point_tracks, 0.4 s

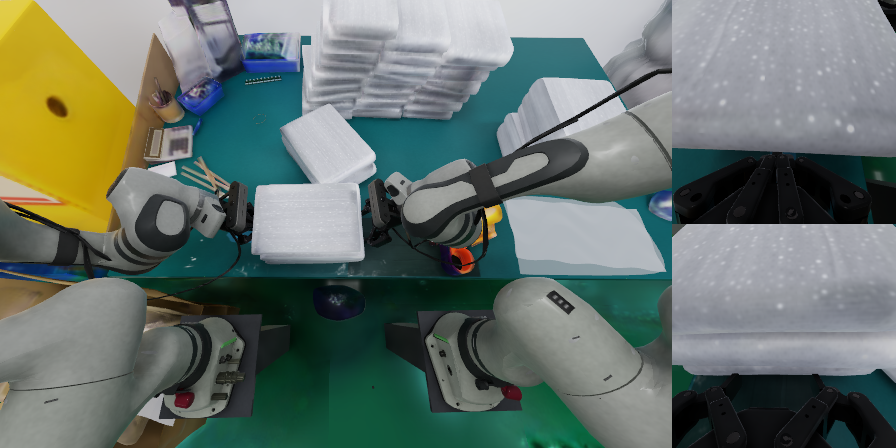R 76 14 706, -61 33 72, -5 -92 38, 88. L -217 17 694, 56 28 78, 6 93 -37, 0. Camera 706, 0 -38 -93
0: (390.0, 214.6, 0.620)
1: (361.7, 244.9, 0.685)
2: (358.6, 212.9, 0.727)
10: (229.8, 217.9, 0.601)
11: (265.7, 232.6, 0.691)
12: (266.0, 226.6, 0.698)

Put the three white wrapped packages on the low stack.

0: (385.4, 214.5, 0.615)
1: (356.6, 244.9, 0.679)
2: (353.7, 212.5, 0.720)
10: (234.4, 218.2, 0.598)
11: (270.3, 233.1, 0.686)
12: (270.7, 227.0, 0.693)
